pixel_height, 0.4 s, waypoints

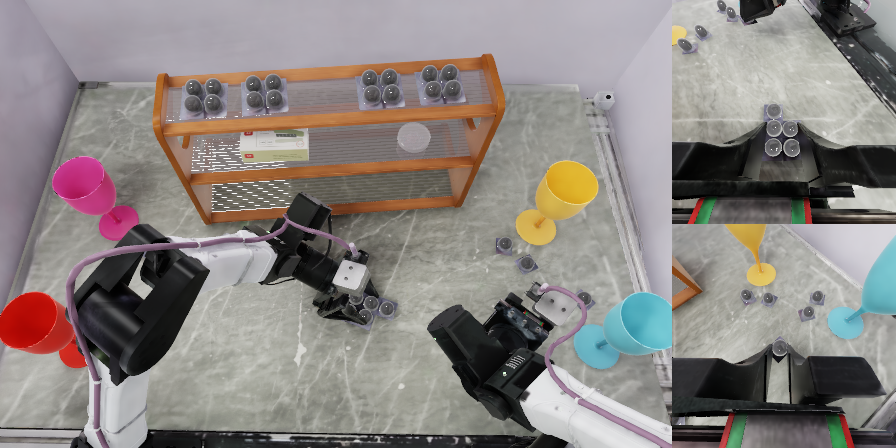R 288 795 223, 58 41 71, 77 1 -64, 23. L 48 824 251, 85 35 -38, -40 -1 -92, 50. Camera 852, -1 90 44, 100 1 0

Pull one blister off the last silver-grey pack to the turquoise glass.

R555328037505541491494 L368307029499500499495
